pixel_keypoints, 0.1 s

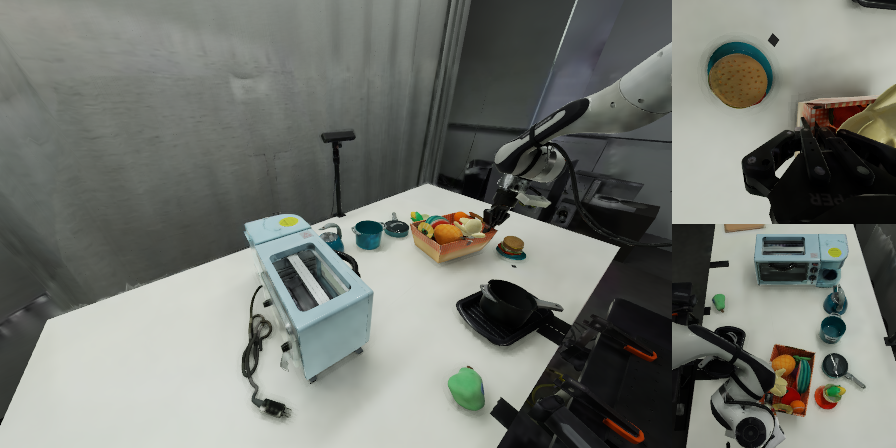R 591 27 901, -24 89 39, -91 -6 -42, 8. Camera 587, -2 -86 -51

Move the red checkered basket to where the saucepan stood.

R663470514648511513646511518
